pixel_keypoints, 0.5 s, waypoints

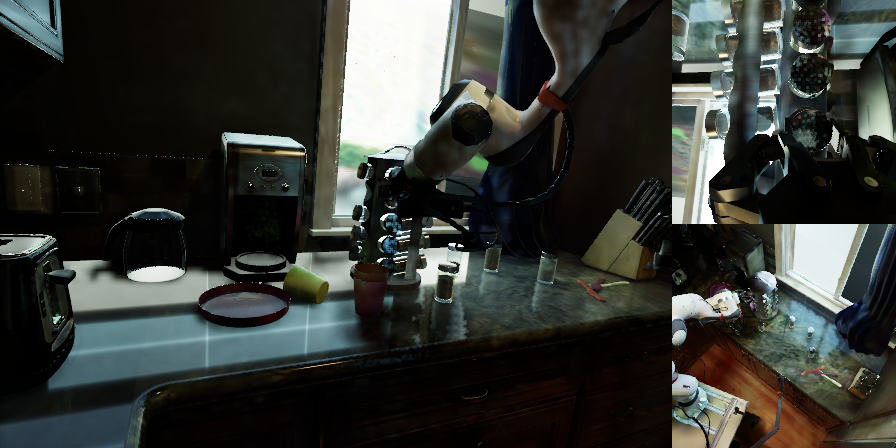R 138 -62 917, -22 28 93, -97 0 -23, 43. Camera 349, 7 -98 -19

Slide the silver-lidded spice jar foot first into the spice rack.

R576435507561463501552462511
